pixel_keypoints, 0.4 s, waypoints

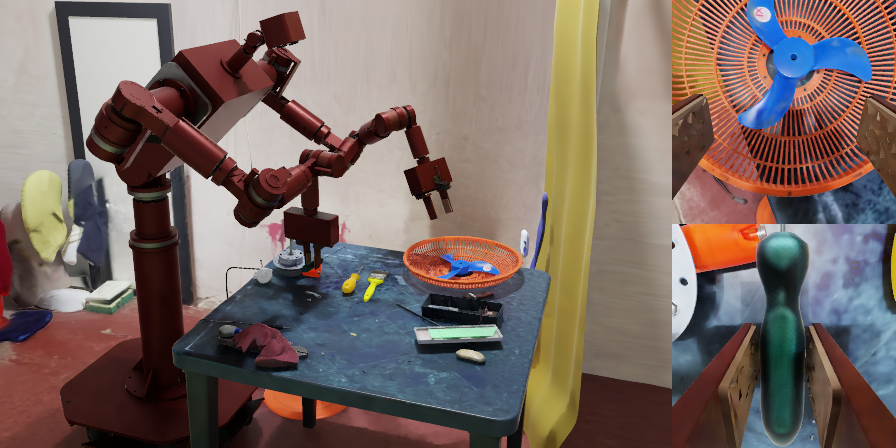R -62 102 1930, 2 92 39, 87 17 -47, 20. L 291 -35 2031, 33 94 3, -67 25 -70, 66. Camera 830, 0 -94 -34

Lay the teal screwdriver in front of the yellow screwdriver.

R483500506480561505489564509 L590421500596486501611476499
